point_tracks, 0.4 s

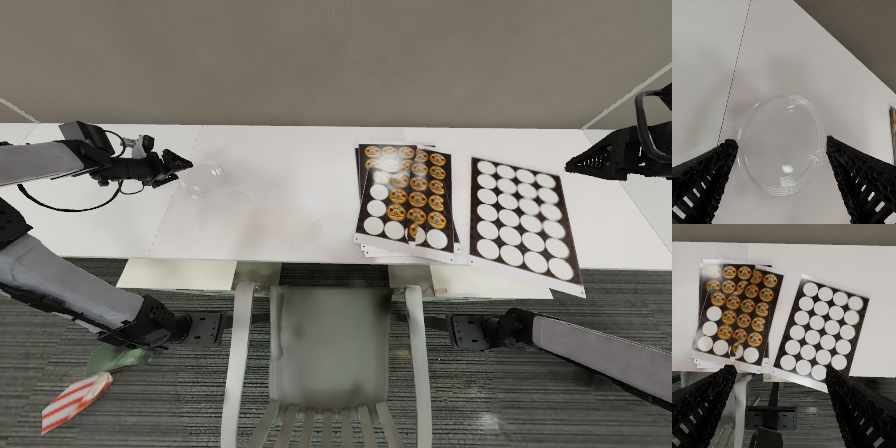R 447 -98 314, 0 -9 100, 100 1 0, 94. L -516 -178 626, 34 -23 91, 86 -32 -40, 94. Camera 562, 0 -40 -91
0: (766.7, 139.6, 0.195)
1: (568.9, 165.2, 0.314)
2: (637.1, 166.0, 0.314)
10: (133.2, 169.1, 0.516)
11: (190.4, 162.8, 0.603)
12: (172.2, 177.6, 0.648)

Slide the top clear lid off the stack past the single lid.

10: (137.0, 171.8, 0.525)
11: (192.9, 165.4, 0.612)
12: (175.0, 180.3, 0.658)
